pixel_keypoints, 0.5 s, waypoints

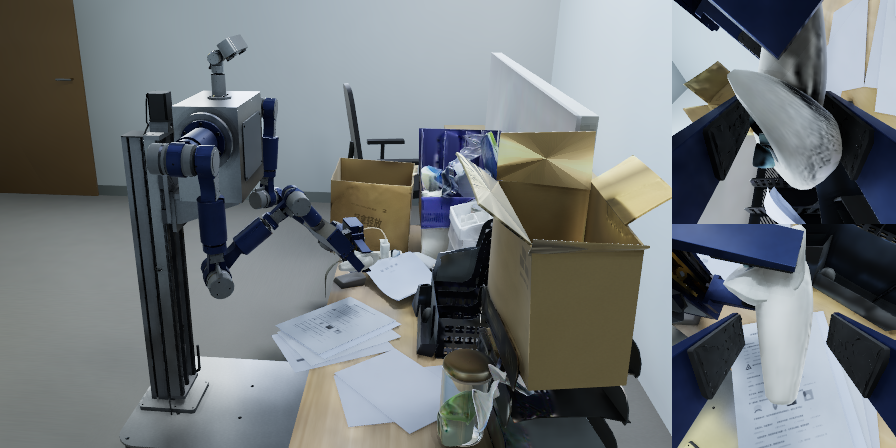R 49 112 1864, 56 62 55, 48 30 -83, 64. L 88 108 1891, 27 33 -90, 0 94 34, 52. Camera 940, 0 -94 -34

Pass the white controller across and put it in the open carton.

R484516498501549496518559491 L517530500529559496529544503
